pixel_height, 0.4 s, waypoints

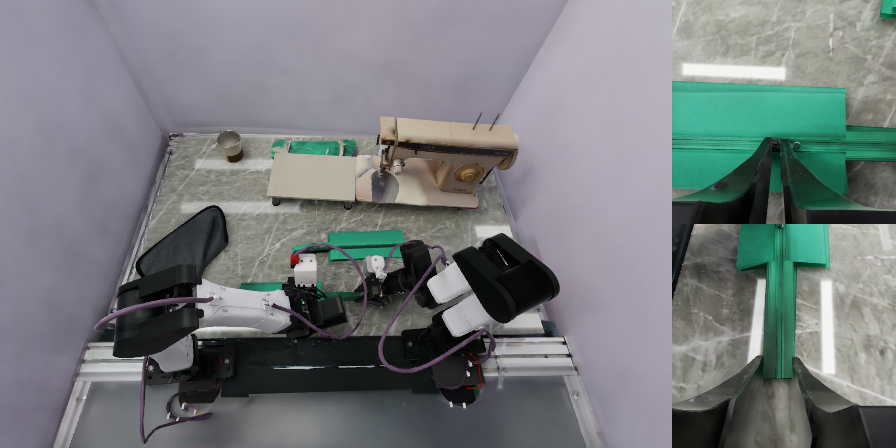R 77 842 282, -94 33 -6, -6 2 100, 25. L -75 829 274, -10 66 75, 99 8 7, 10. Camera 861, 2 86 51, 100 -2 0

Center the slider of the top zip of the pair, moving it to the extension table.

R357293023501498502475 L284296039498500501490
